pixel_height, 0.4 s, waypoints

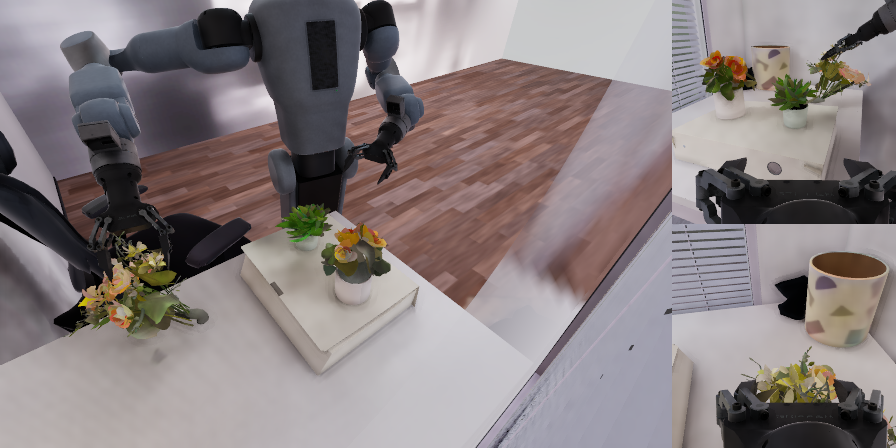R -325 410 376, 34 58 -74, -91 -1 -42, 81. L 61 449 746, -50 32 -80, -85 0 53, 103. Camera 592, 0 63 78, 100 0 0

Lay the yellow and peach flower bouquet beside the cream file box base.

R184248165501476500460 L359179143500500500499
